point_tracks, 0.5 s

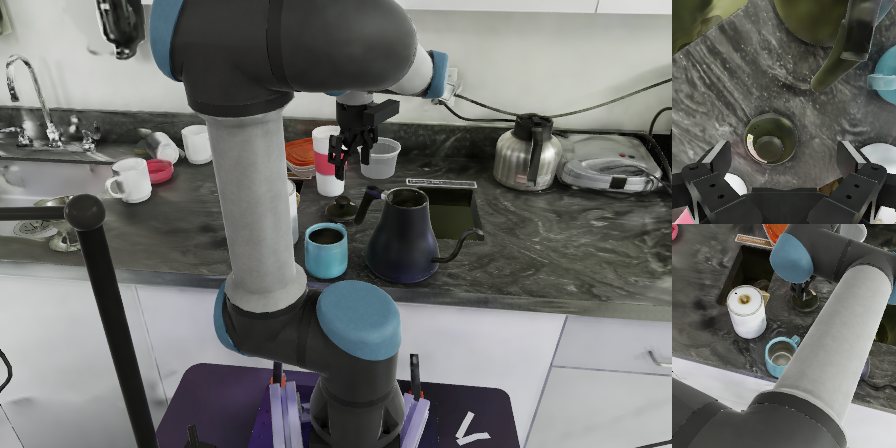R 38 -119 1099, 0 84 55, -61 44 -66, 85. Camera 635, 0 -84 -54
0: (354.4, 116.2, 1.034)
1: (367.2, 160.5, 1.134)
2: (338.7, 178.2, 1.065)

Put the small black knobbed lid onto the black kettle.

0: (342.9, 137.2, 1.077)
1: (361.9, 181.5, 1.165)
2: (322.1, 193.0, 1.119)
